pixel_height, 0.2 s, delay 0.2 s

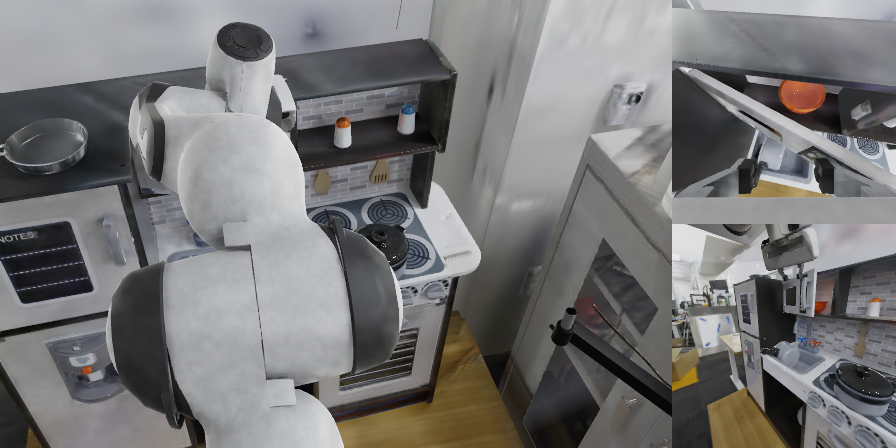R -165 642 851, -21 89 41, 90 1 44, 50. Camera 991, 1 69 72, 100 -2 0

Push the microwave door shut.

R235128350497514497501
